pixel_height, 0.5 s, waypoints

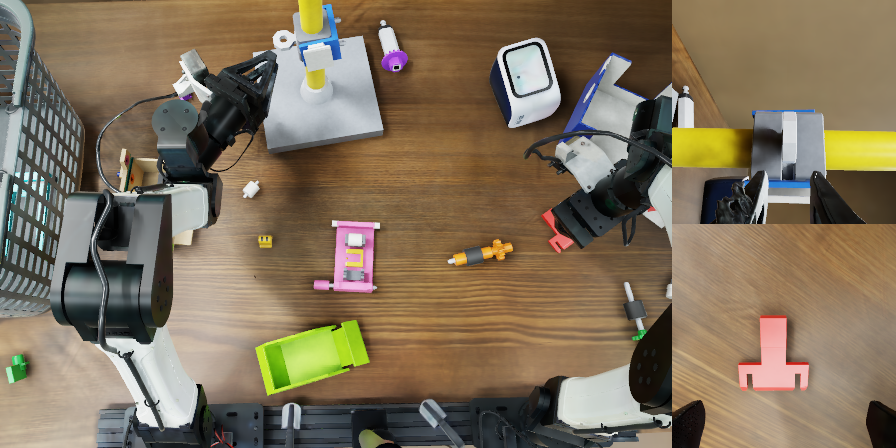R 373 818 266, -2 99 11, 82 -4 58, 84. L -101 723 462, 56 0 83, 0 -100 1, 21. Camera 903, 0 96 29, 100 0 0

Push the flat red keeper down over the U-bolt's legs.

R582222068492498499501 L268065179500500500501
